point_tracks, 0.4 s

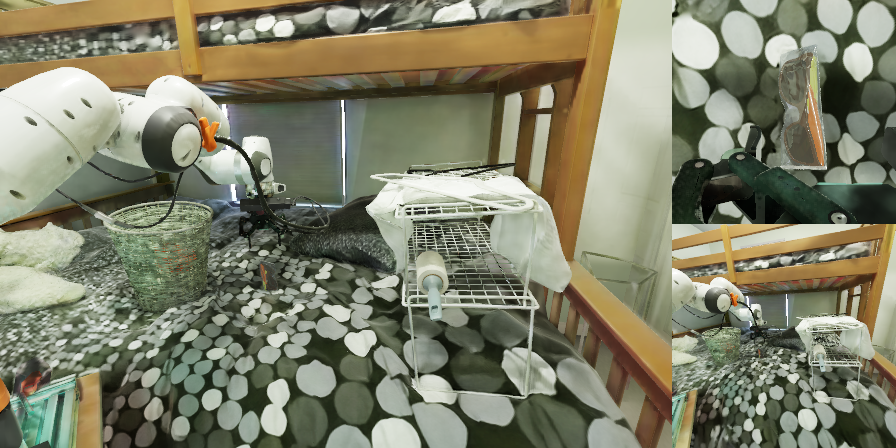R -228 75 1102, 3 96 28, -98 8 -18, 88. Camera 533, -4 -95 -30
0: (262.0, 211.1, 1.068)
1: (282.4, 245.6, 1.111)
2: (248.3, 248.7, 1.092)

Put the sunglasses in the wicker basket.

0: (262.3, 234.3, 1.105)
1: (282.1, 265.9, 1.154)
2: (249.3, 270.5, 1.127)
